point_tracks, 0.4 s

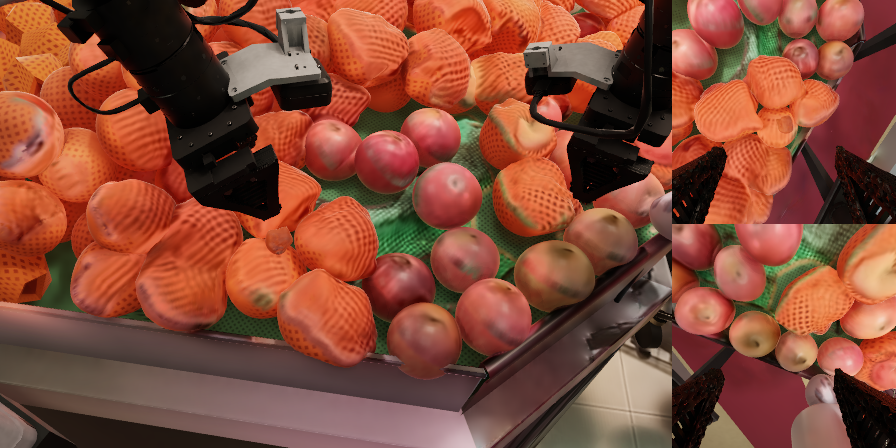R 261 -62 529, -3 61 79, 52 -66 54, 94. L -74 -47 480, 35 55 76, 31 70 -64, 94. Camera 548, -3 -63 -78
0: (660.4, 57.9, 0.435)
1: (582.5, 198.1, 0.499)
2: (612.2, 129.2, 0.560)
10: (177.9, 70.4, 0.389)
11: (268.8, 215.9, 0.444)
12: (241.6, 134.9, 0.517)

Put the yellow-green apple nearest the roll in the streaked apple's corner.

0: (650.4, 73.0, 0.480)
1: (617.4, 213.0, 0.524)
2: (600.1, 145.2, 0.603)
10: (276.9, 96.6, 0.414)
11: (326.1, 251.5, 0.450)
12: (336.5, 167.6, 0.531)
